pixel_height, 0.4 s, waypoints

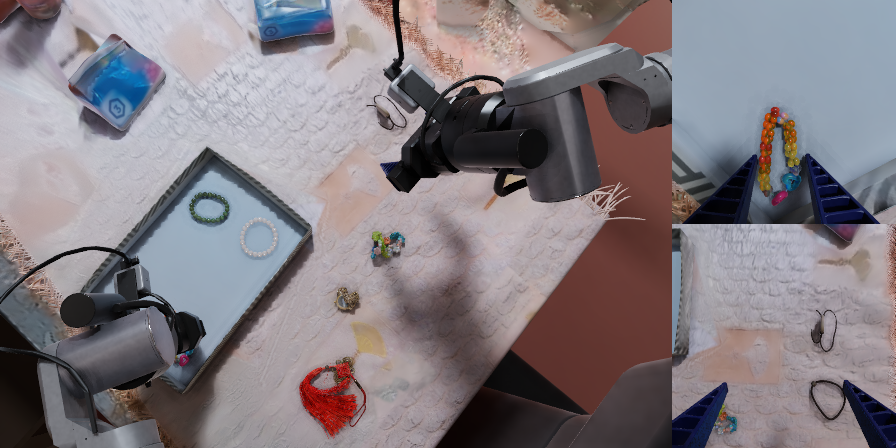R 105 713 288, -41 84 35, 65 0 76, 103. L -248 845 11, -4 99 13, 94 -1 34, 45. Camera 861, 0 97 22, 100 0 0

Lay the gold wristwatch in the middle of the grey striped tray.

R407139148500500500501 L189332069502519499501
